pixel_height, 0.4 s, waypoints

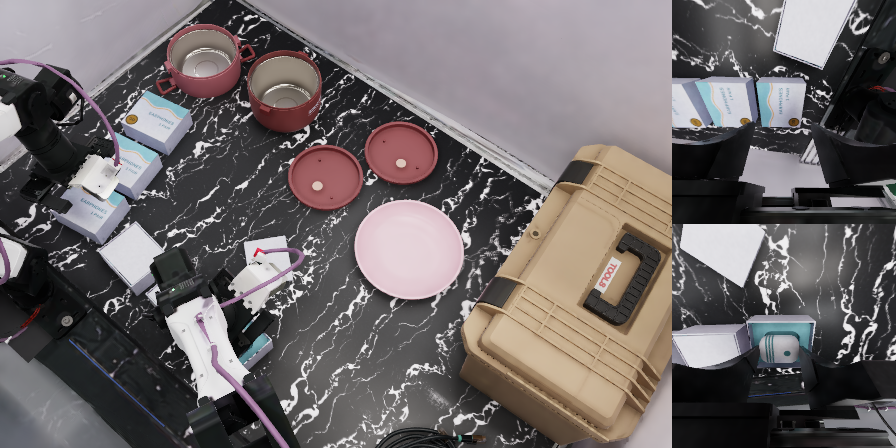R -141 1073 344, 32 90 30, 70 -1 -71, 61. L -421 1021 585, 27 95 -14, -47 0 -88, 91. Camera 1131, 3 89 45, 100 -3 0

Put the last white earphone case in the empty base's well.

R234335051501500499495 L077188109500500501501
